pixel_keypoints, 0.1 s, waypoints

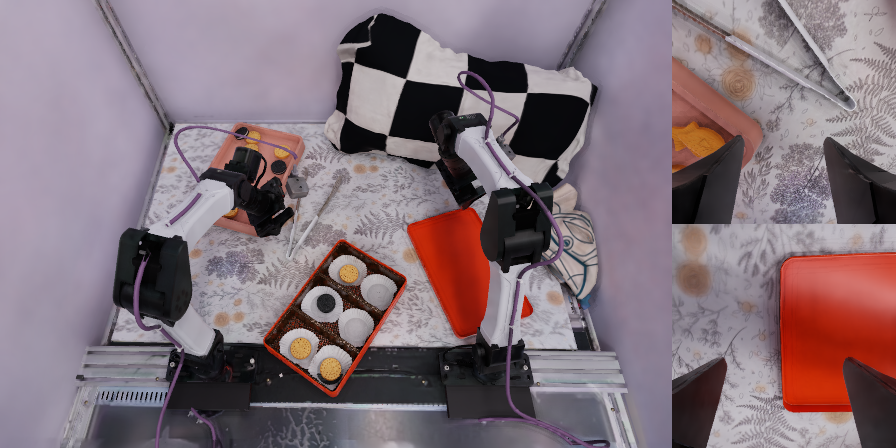R 311 -84 1025, 49 32 81, 29 82 -50, 89. L -154 -7 1006, 47 22 85, 38 82 -43, 58. Camera 971, -2 -50 -86

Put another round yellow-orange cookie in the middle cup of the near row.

R610421498613426499631476499 L402444529441471536426443527
